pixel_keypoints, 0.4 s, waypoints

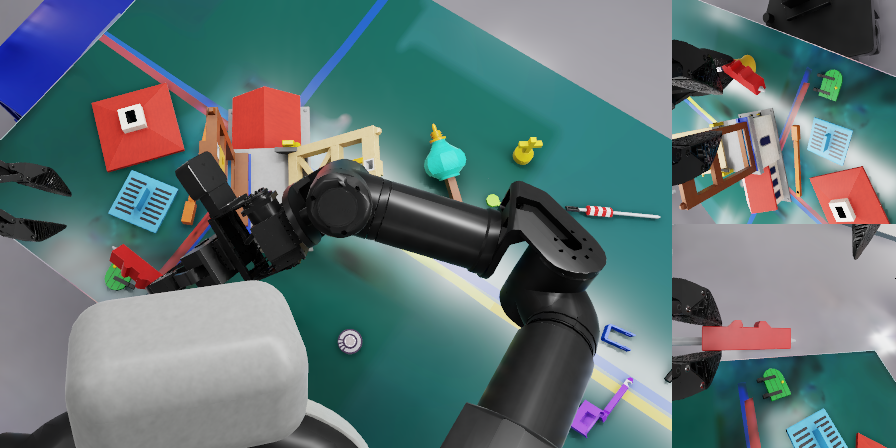R -256 89 947, -72 31 61, 47 -43 77, 24. L -363 -19 859, 51 17 84, 11 -99 13, 37. Camera 1114, 0 -29 -96

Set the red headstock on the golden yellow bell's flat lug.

R380513440302566409310562395 L142467375239476395212542402
